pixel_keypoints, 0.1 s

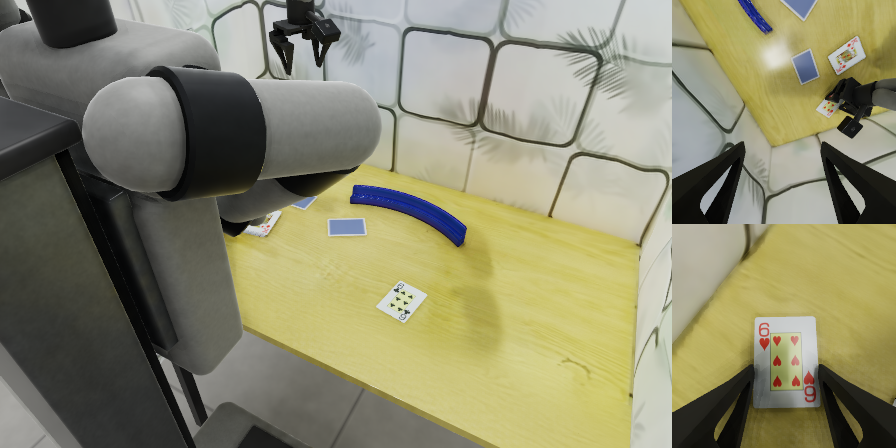R -244 -85 1110, -2 26 96, 100 -5 4, 60. L -70 -342 967, 1 77 63, -80 38 -46, 75. Camera 644, 0 -78 -63

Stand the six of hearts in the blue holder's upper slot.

R392423500388451500418450499 L465175500448272498487257501
